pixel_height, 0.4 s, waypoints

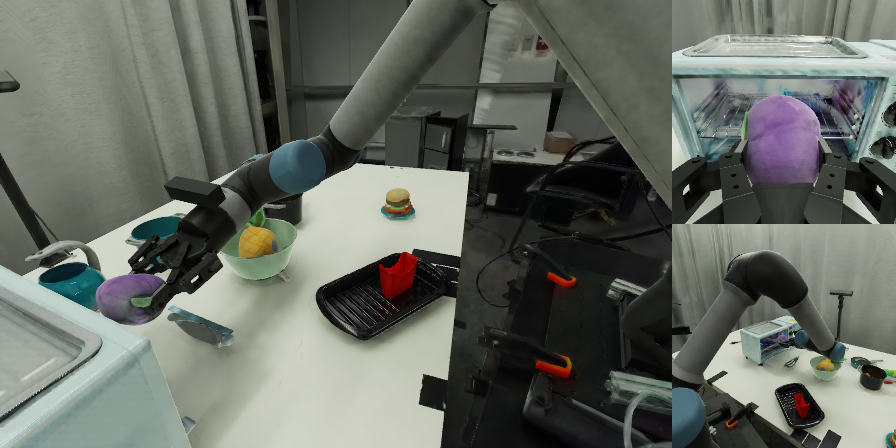R -269 275 342, -45 28 -85, -89 -1 46, 52. Camera 421, -2 46 89, 100 4 0

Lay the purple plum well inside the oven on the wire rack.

R136304142498499500461
